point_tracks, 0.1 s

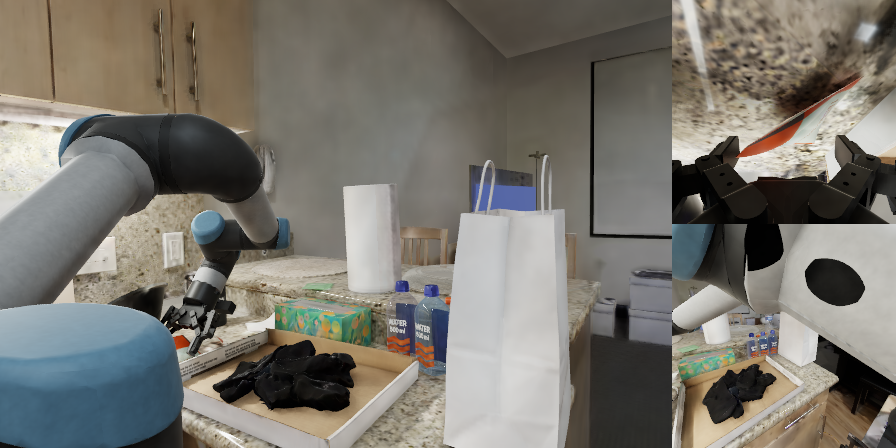R -356 279 910, -26 78 -58, 91 0 -41, 85. Camera 366, -3 -100 -6
0: (199.6, 301.7, 0.979)
1: (158.0, 346.7, 0.931)
2: (193.6, 352.6, 0.888)

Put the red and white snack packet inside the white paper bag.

0: (200.7, 304.1, 0.980)
1: (159.7, 349.8, 0.929)
2: (197.1, 355.0, 0.891)
